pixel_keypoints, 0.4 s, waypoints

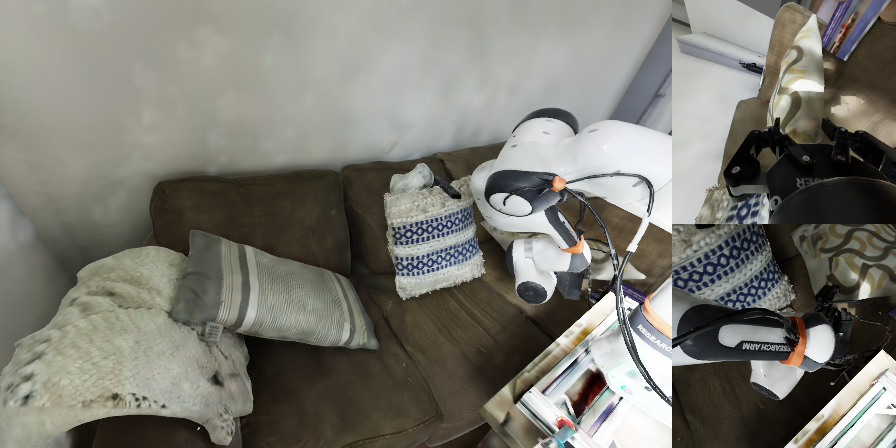R 760 132 980, 67 -15 72, 0 98 21, 75. Camera 986, 4 -83 -56

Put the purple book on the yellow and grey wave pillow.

R705542419715531430706566416
